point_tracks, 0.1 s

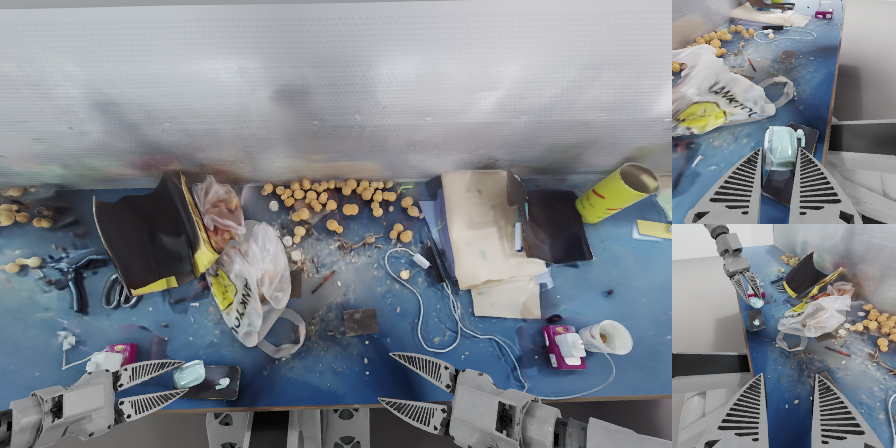R 102 275 532, -71 5 70, 34 -85 40, 64. L -329 320 623, 63 10 77, 33 87 -37, 44. Base. Camera 786, 0 -43 -90
0: (461.1, 404.3, 0.448)
1: (387.0, 404.9, 0.516)
2: (399.3, 354.7, 0.549)
10: (106.9, 399.0, 0.530)
11: (179.4, 395.0, 0.611)
12: (175.3, 362.5, 0.635)
base: (0.000, 0.000, 0.000)

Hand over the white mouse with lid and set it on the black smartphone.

0: (461.0, 405.1, 0.449)
1: (387.0, 406.1, 0.517)
2: (399.4, 355.4, 0.551)
10: (107.2, 404.6, 0.546)
11: (177.6, 399.1, 0.627)
12: (174.1, 370.5, 0.650)
